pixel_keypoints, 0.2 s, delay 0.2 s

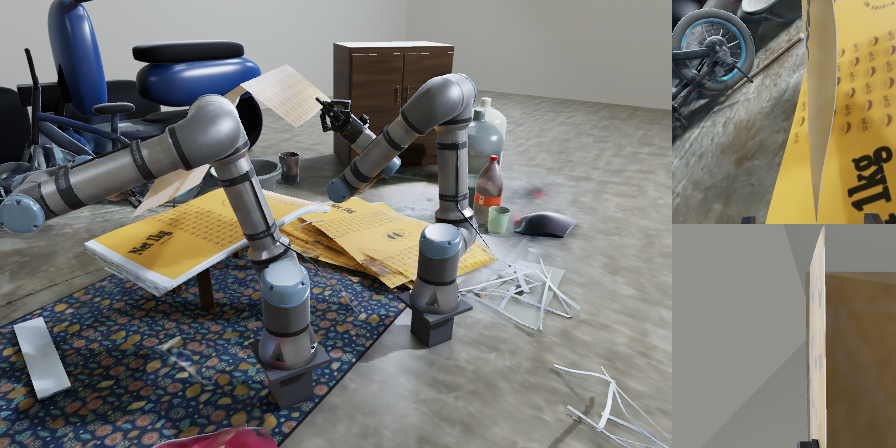R -53 -387 1487, -75 -66 -10, -62 64 45, 3. L -580 -88 1331, -13 7 99, 74 67 5, 50. Camera 922, 0 -91 -41

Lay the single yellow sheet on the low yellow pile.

R514350516487310519484314516 L281442499305466499284439499
